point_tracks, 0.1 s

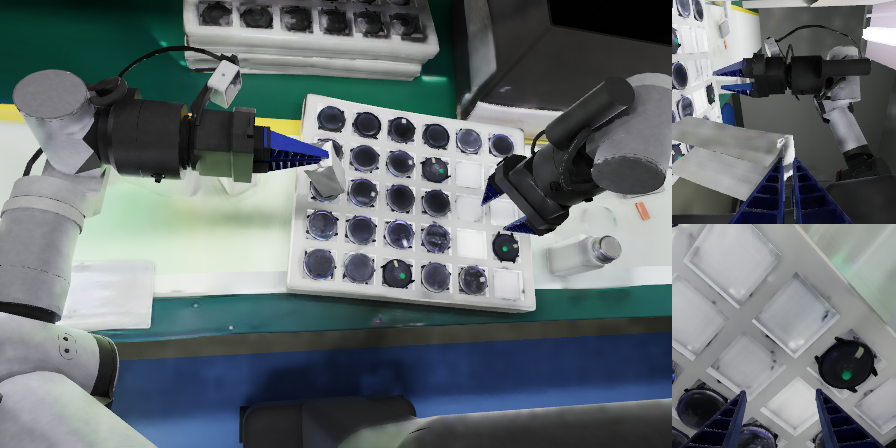R 268 -16 741, -15 24 96, 65 76 -9, 52. L -19 -84 543, 98 1 20, 19 -28 -94, 8. Camera 739, 19 -28 -94
0: (540.0, 191.6, 0.626)
1: (482.6, 197.8, 0.744)
2: (512.2, 230.5, 0.738)
10: (218.6, 150.7, 0.520)
11: (322.1, 149.7, 0.530)
12: (318.4, 159.6, 0.556)

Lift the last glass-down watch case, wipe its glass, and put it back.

0: (555.4, 202.6, 0.622)
1: (494.5, 208.0, 0.740)
2: (524.4, 241.0, 0.733)
10: (218.7, 150.7, 0.519)
11: (321.7, 151.3, 0.534)
12: (319.1, 158.3, 0.552)
